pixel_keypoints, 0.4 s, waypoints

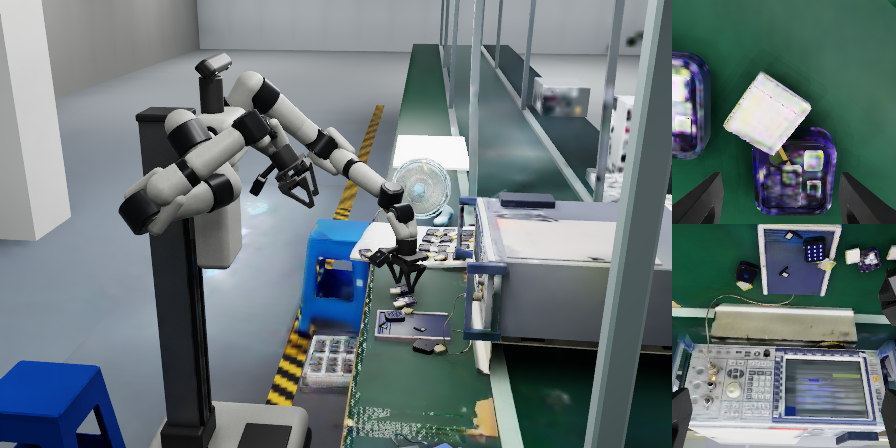R -56 -62 1601, 56 80 23, 8 -33 94, 89. L 186 160 1891, -1 95 32, -53 -28 80, 54. Camera 828, 0 -94 -34

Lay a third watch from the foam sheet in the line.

L565483531552538529576549534
